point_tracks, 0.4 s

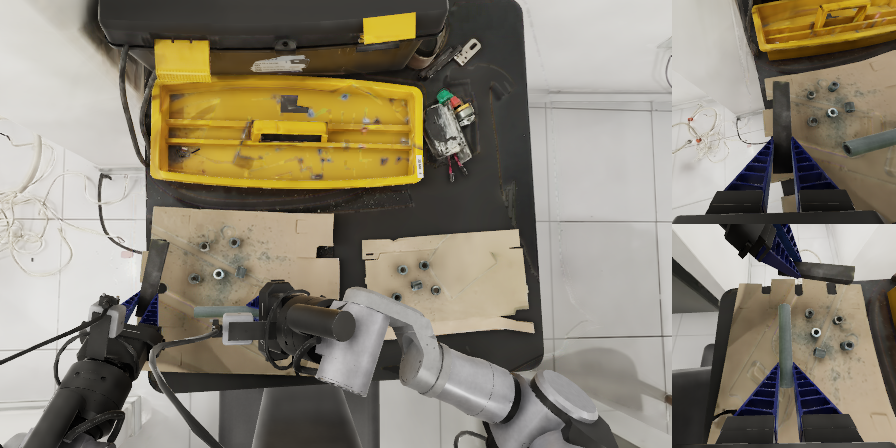R -150 153 767, -68 5 74, 0 -100 7, 19. L -325 125 755, 8 -64 76, 97 22 8, 26. Camera 851, 9 -6 -99
0: (291.4, 319.0, 0.679)
1: (250.0, 322.9, 0.766)
2: (250.2, 300.4, 0.769)
10: (114.7, 357.9, 0.664)
11: (160.7, 299.5, 0.757)
12: (133.8, 294.0, 0.754)

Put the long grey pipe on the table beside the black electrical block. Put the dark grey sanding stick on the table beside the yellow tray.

0: (324.8, 315.1, 0.682)
1: (280.1, 304.6, 0.772)
2: (282.7, 293.4, 0.773)
10: (114.7, 357.8, 0.664)
11: (153.1, 297.9, 0.756)
12: (141.4, 295.5, 0.755)
